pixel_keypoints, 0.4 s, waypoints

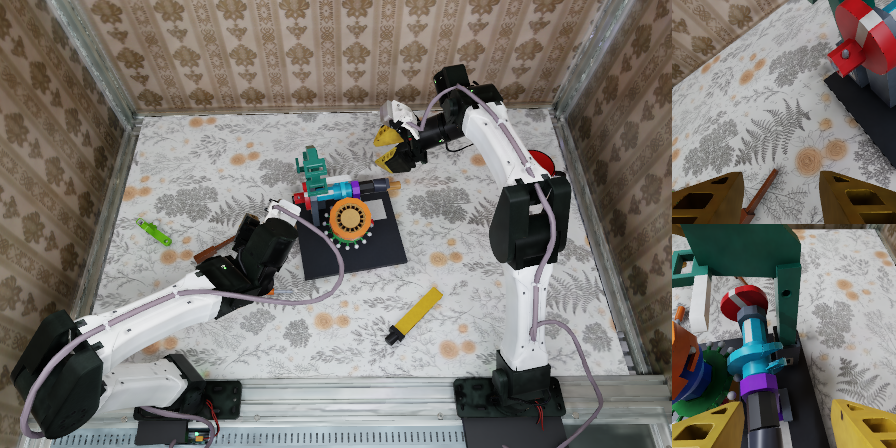R 89 -145 957, -85 27 45, -1 -87 49, 43. L -140 4 930, -6 -48 88, 86 42 29, 36. Camera 965, -2 -50 -87

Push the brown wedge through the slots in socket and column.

R600361500545414499543373502 L377540509406547513389519533
